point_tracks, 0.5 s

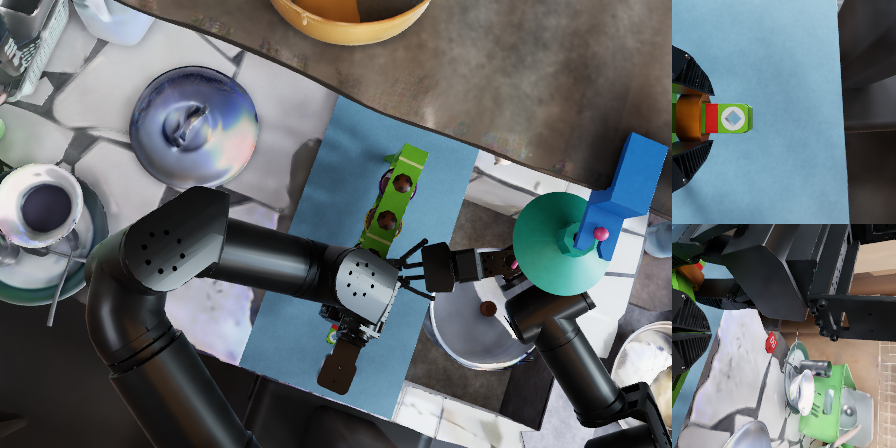R 54 90 1040, -97 14 21, -12 -99 11, 0. L 12 165 1084, -15 22 96, -91 -41 -5, 38. Camera 1380, 12 -13 -98
0: (439.6, 268.5, 1.016)
1: (368.6, 283.4, 1.039)
2: (367.2, 271.6, 1.042)
10: (355.2, 313.0, 0.968)
11: (327.6, 311.5, 1.082)
12: (357.5, 324.9, 1.085)

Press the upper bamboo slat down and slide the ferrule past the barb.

10: (356.7, 309.5, 0.969)
11: (338.8, 313.0, 1.084)
12: (349.2, 317.6, 1.085)
